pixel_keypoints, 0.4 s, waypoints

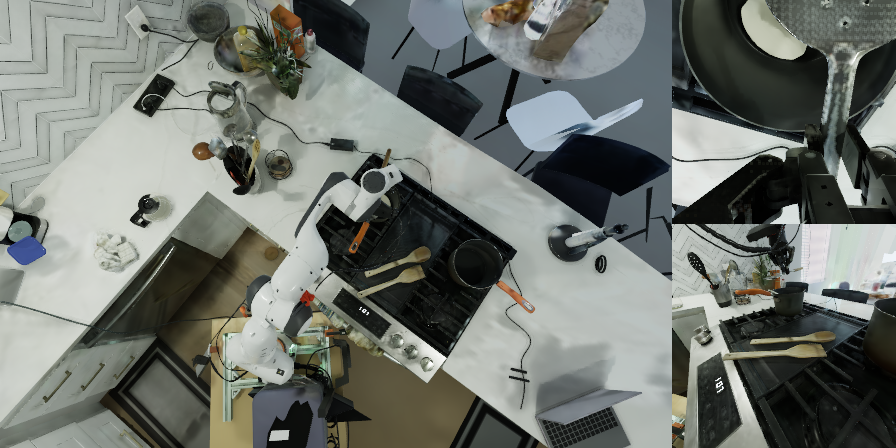R 163 -149 1341, 16 -6 99, -94 -31 13, 16. Camera 1491, 0 -24 -97

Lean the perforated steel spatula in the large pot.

R575478450581473448578469448
